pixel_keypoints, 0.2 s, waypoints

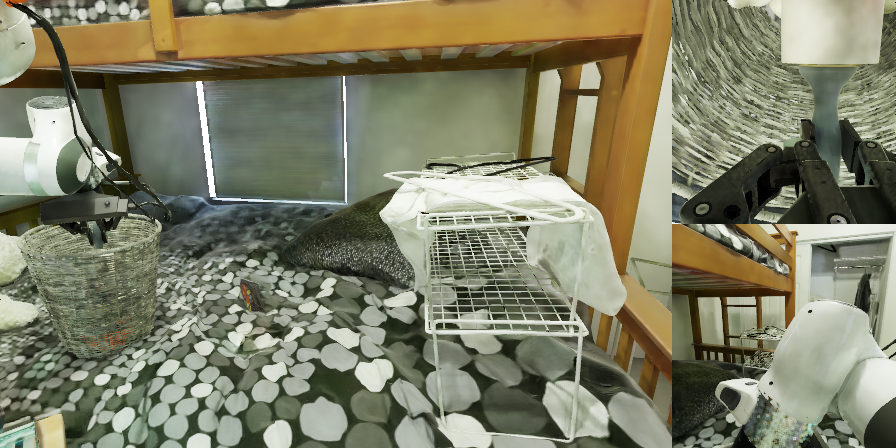R -546 32 946, -15 71 69, -93 14 -35, 24. Camera 560, -4 -95 -30

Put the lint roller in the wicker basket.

R250471510269528504260530513
